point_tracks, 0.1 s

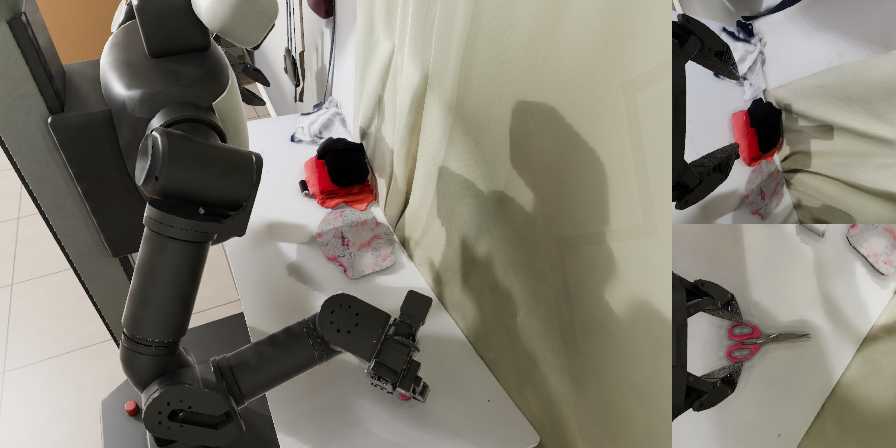R 124 325 977, 16 49 85, 88 32 -35, 63. L -184 -355 1363, 81 43 40, -2 71 -71, 92. Camera 931, 0 -71 -70
0: (394.8, 373.0, 0.874)
1: (379.4, 378.3, 0.991)
2: (418.0, 396.3, 0.962)
10: (231.4, 72.7, 1.315)
11: (267.6, 107.4, 1.324)
12: (272.3, 86.2, 1.403)

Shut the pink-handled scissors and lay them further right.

0: (394.4, 375.1, 0.873)
1: (380.7, 380.8, 0.989)
2: (416.0, 397.3, 0.963)
